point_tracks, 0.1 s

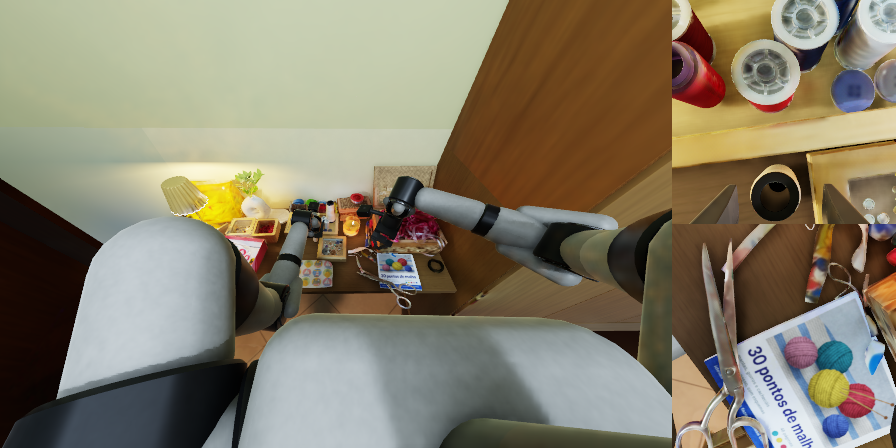R 160 51 656, -10 63 77, 47 -65 59, 80. L -94 33 839, 8 19 98, 99 11 -11, 31. Base. Camera 706, 1 -69 -73
0: (393.5, 215.9, 0.564)
1: (377.0, 249.1, 0.627)
2: (386.4, 229.1, 0.686)
10: (308.8, 226.8, 0.721)
11: (320.4, 232.2, 0.836)
12: (309.3, 230.8, 0.841)
base: (0.000, 0.000, 0.000)

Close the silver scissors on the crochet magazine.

0: (386.6, 228.5, 0.586)
1: (374.0, 258.8, 0.651)
2: (381.7, 241.7, 0.701)
10: (305.8, 225.0, 0.687)
11: (319.7, 231.2, 0.801)
12: (304.9, 229.6, 0.808)
